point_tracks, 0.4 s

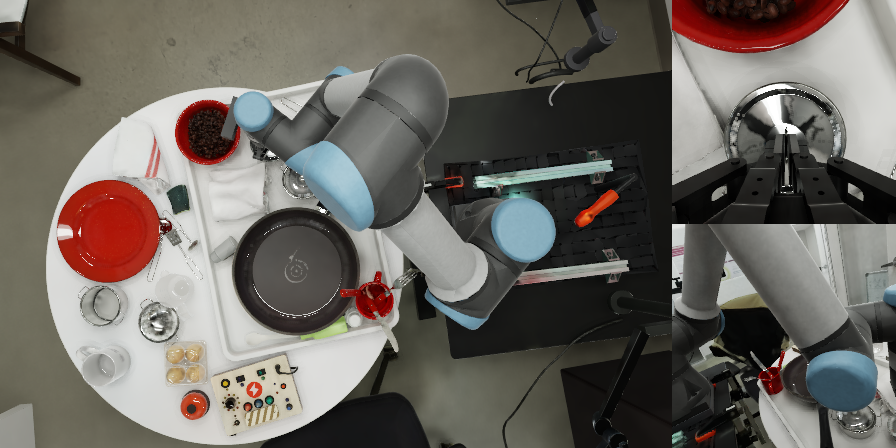R -165 -205 1317, -2 5 100, 30 -95 5, 3. Camera 1371, 1 -5 -100
0: (263.0, 129.7, 1.197)
1: (267.4, 144.9, 1.317)
2: (270.2, 136.1, 1.318)

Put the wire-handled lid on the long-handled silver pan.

0: (265.2, 127.8, 1.188)
1: (269.6, 142.7, 1.307)
2: (272.2, 135.0, 1.308)
